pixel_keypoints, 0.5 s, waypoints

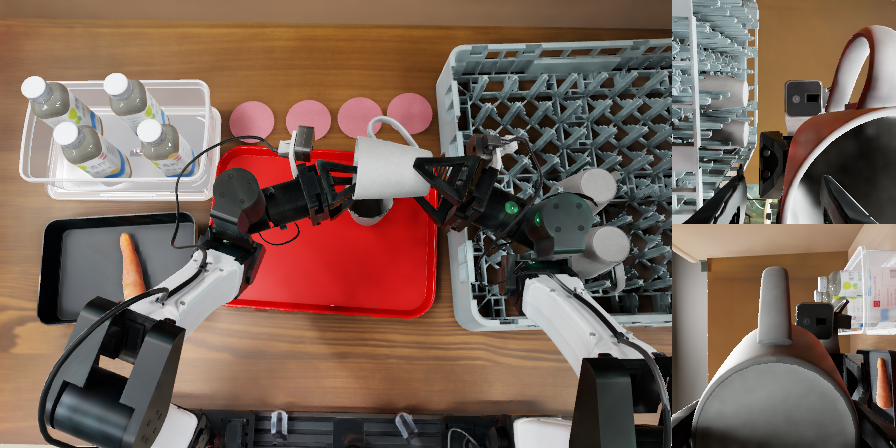R 110 -65 662, -91 -41 6, -5 27 96, 67. L 40 -62 699, 96 -28 8, 0 -27 -96, 37. Camera 880, -2 -23 -97

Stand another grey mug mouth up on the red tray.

R663482500585418530577436471 L447468500528428527528435475
